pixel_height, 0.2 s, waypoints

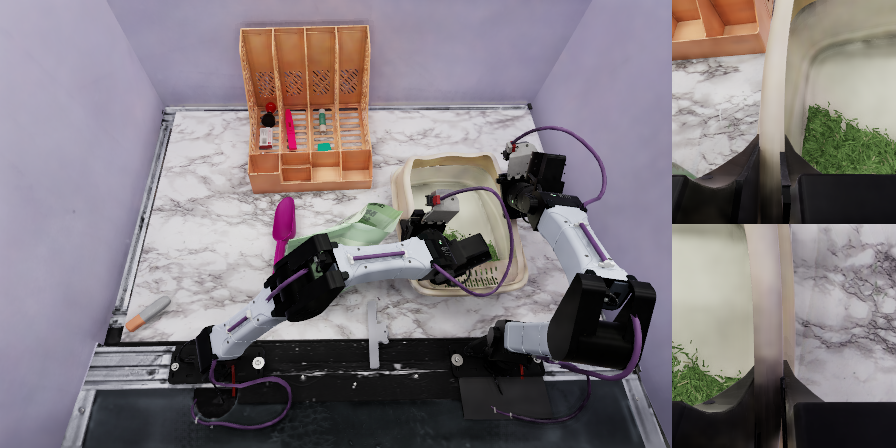R 415 810 519, 7 74 67, 98 -19 11, 11. L 173 811 471, -18 28 94, 97 20 13, 11. Camera 928, 1 87 50, 100 -1 0

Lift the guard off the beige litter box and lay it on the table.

R509204120499500504489 L409219131497500502489
